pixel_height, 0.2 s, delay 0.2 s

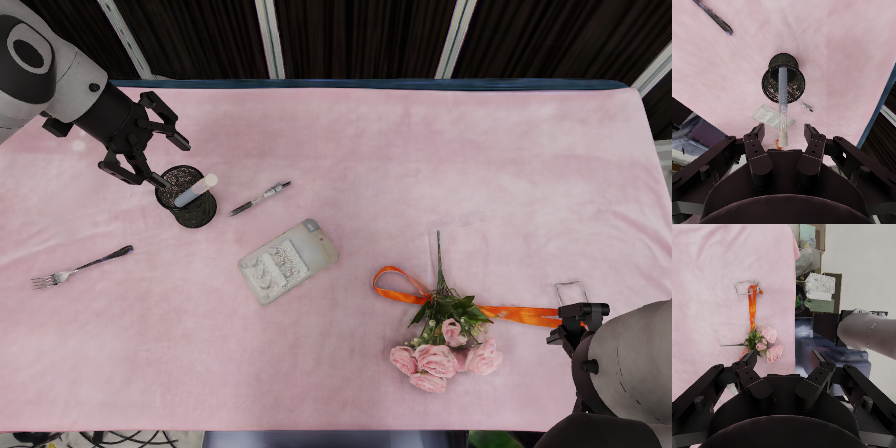R 237 542 25, 2 100 -2, -4 -2 -100, 85. L -271 653 362, 48 86 -17, 33 0 94, 62. Camera 846, -2 93 37, 100 2 0

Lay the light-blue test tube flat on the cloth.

L174164188500498499499
